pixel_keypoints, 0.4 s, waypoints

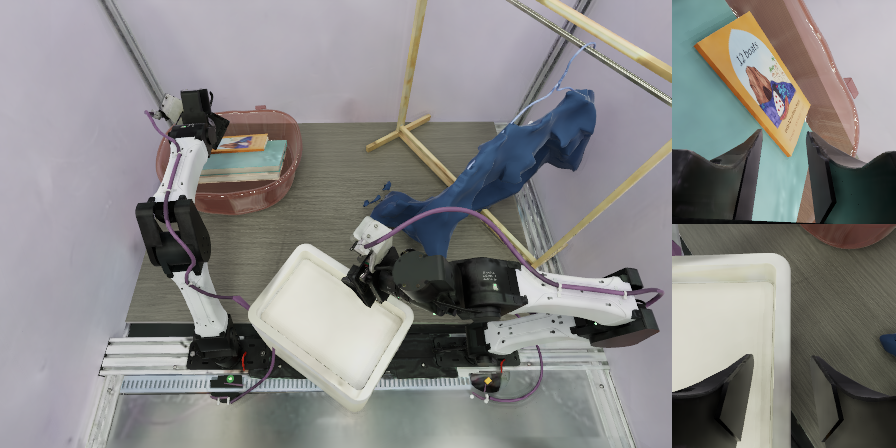R 34 85 689, -74 -25 63, 57 -73 38, 49. L -328 -259 1016, -28 -35 89, 49 -85 -18, 33. Camera 956, -2 -49 -87

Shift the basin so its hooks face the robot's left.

R573602499507590497529545500 L372378471393355476376376479
